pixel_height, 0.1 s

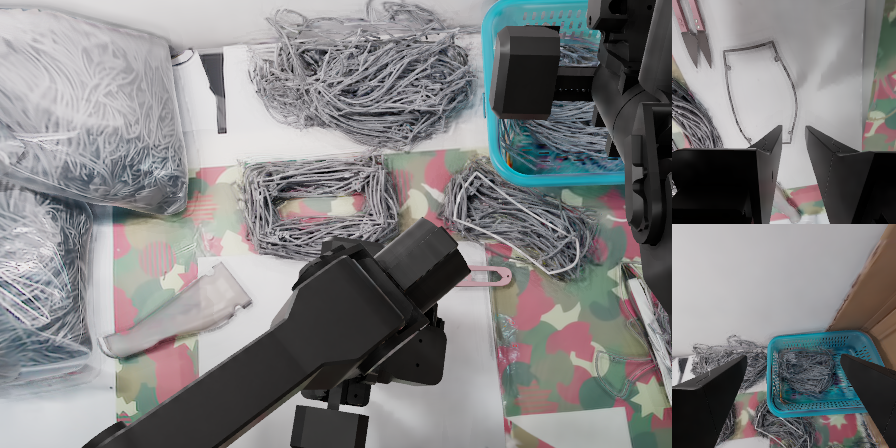R 205 602 304, 3 65 76, 100 -1 -3, 85. L 3 822 87, -1 100 -1, -15 -1 -99, 21. Camera 883, 0 97 25, 100 0 0

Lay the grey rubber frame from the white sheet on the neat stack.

R606038281 L341357056500500500501
